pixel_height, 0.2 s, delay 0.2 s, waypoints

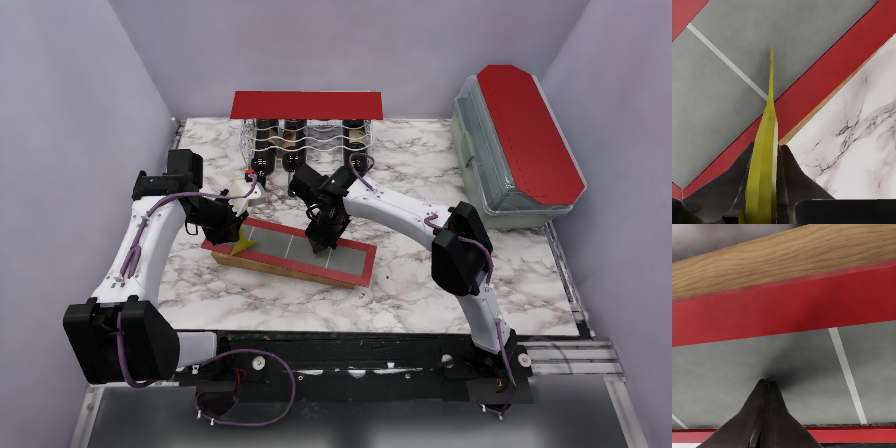R -42 770 366, -12 99 10, 84 15 -52, 0. L -228 701 366, 46 85 25, 52 -3 -86, 7. Camera 852, 0 87 49, 100 0 0

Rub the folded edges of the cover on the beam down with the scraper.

R322253070495499494500 L235235149503500501493
